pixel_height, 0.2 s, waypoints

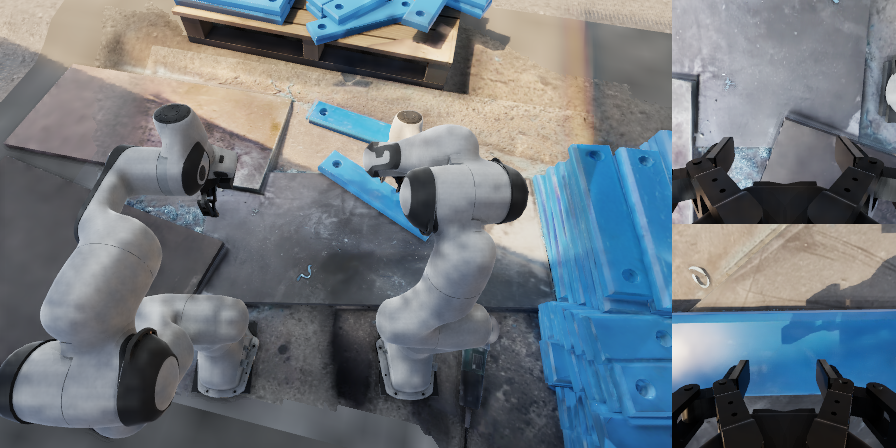R 212 1065 705, -1 100 -2, 78 0 -63, 58. L -311 849 505, -1 100 0, -4 0 -100, 85. Camera 1160, 1 89 45, 100 -2 0

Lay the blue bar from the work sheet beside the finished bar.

R410200105502498499499
